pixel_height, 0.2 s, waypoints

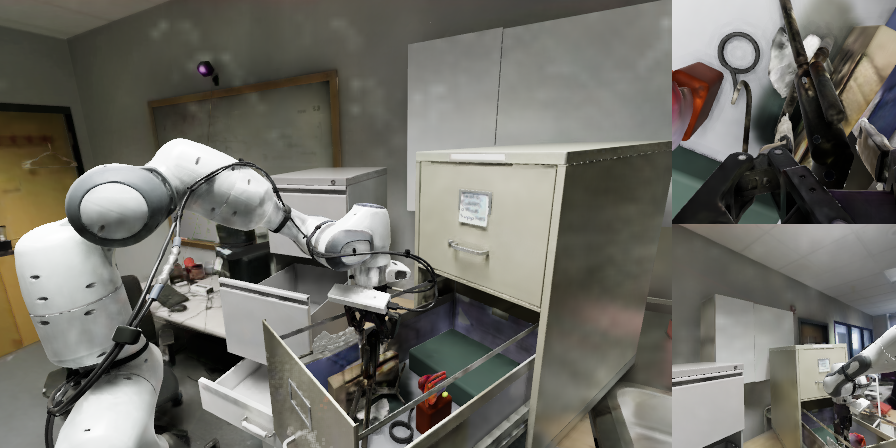R 69 481 704, 0 100 0, -85 0 53, 54. Camera 806, -1 24 97, 100 4 0

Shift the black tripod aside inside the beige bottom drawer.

R372344325500500500496
